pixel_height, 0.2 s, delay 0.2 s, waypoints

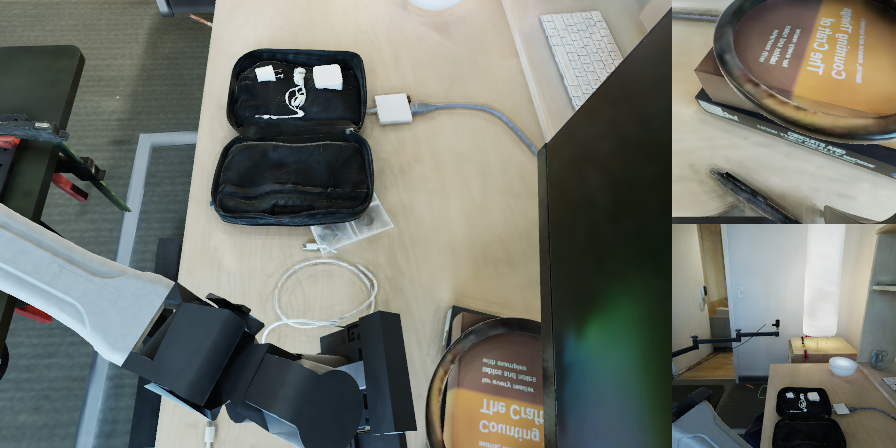R 45 530 54, 77 64 6, 8 0 -100, 72. Camera 542, 1 89 46, 100 -1 0

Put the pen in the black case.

R369393008501500501502
